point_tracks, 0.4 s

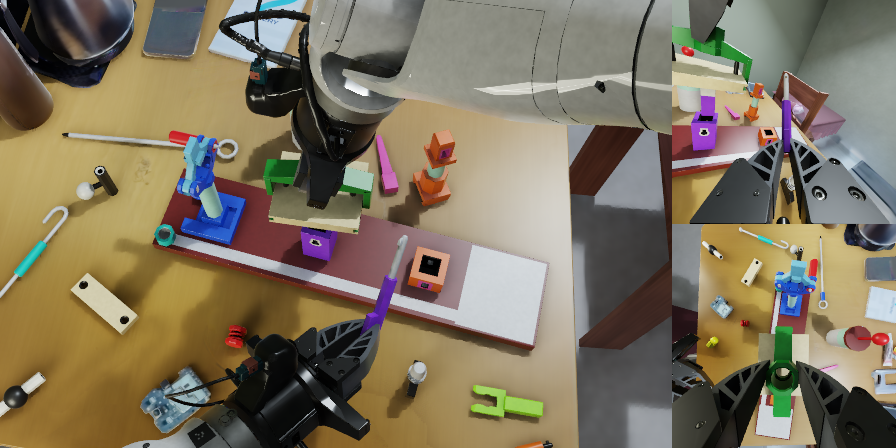R -17 -53 699, -24 35 90, 16 -91 39, 32. L 34 105 707, 70 -49 52, 71 40 -57, 12. Camera 834, 0 -41 -91
0: (350.5, 108.7, 0.590)
1: (313.6, 193.5, 0.689)
2: (322.6, 146.9, 0.709)
10: (280.9, 406.8, 0.645)
11: (382.5, 338.5, 0.698)
12: (358.7, 322.9, 0.717)

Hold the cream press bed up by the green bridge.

0: (350.1, 99.5, 0.596)
1: (319.7, 178.7, 0.697)
2: (316.9, 160.7, 0.705)
10: (255.4, 405.4, 0.634)
11: (340.2, 341.3, 0.717)
12: (323.8, 333.3, 0.726)
